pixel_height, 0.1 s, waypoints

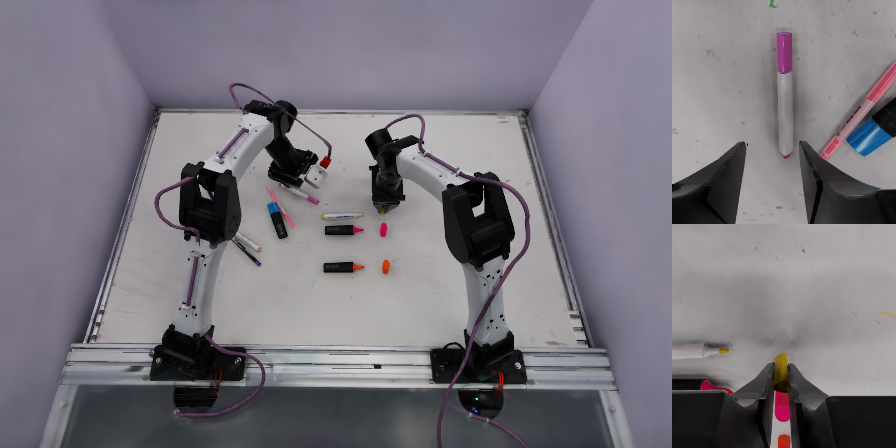R 120 916 545, -3 97 22, 100 3 0, 12. L -111 892 619, 36 93 -6, -50 14 -86, 42. Camera 954, 0 88 48, 100 0 0

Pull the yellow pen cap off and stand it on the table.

R385211028498501497488 L294178062499500500501
